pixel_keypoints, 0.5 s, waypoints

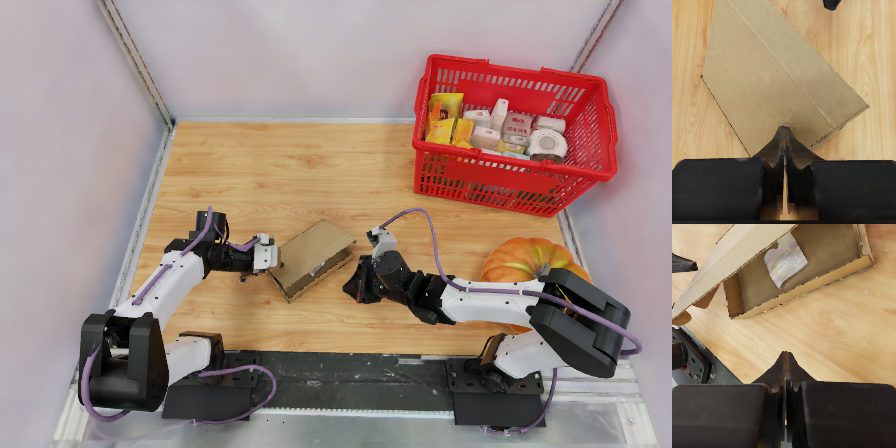R 26 142 929, -64 -14 76, 76 2 65, 0. L -129 93 930, 86 12 50, 3 96 -27, 0. Camera 952, -2 -50 -87

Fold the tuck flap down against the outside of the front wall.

R550615500508593500515592500 L399572524448582528449569525
